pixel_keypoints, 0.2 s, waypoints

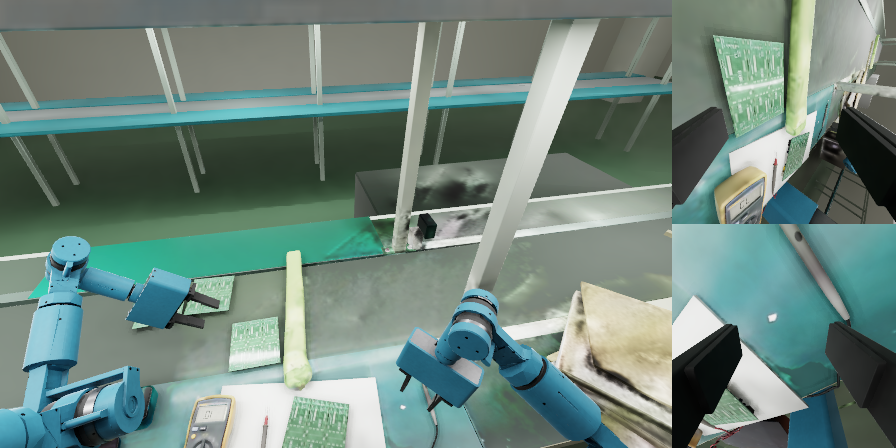R 178 368 692, -19 79 58, 81 46 -37, 57. L -318 220 786, 78 42 47, 60 -71 -37, 72. Base. Camera 773, -1 -81 -58

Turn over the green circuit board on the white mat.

R600713485561732497589783474 L321611500 B500500500
